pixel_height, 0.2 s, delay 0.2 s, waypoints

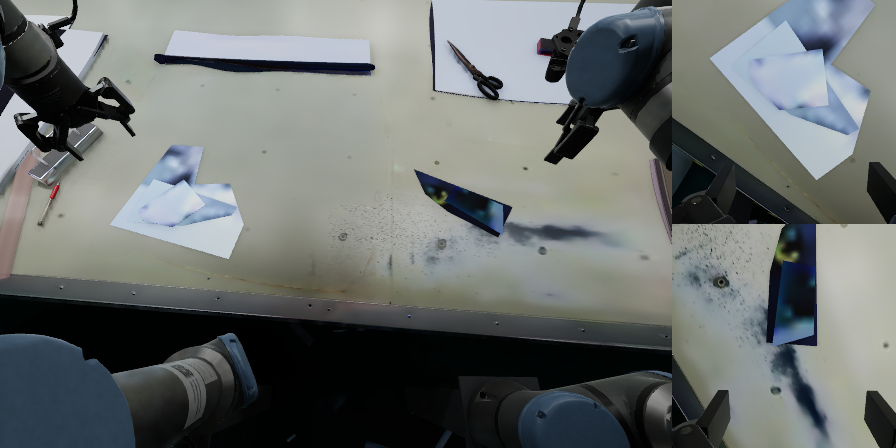R 387 468 379, 0 100 0, 47 0 88, 87. L -410 467 377, 0 100 0, 82 0 57, 87. Camera 757, -1 90 43, 100 1 0

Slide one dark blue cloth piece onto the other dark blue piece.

done
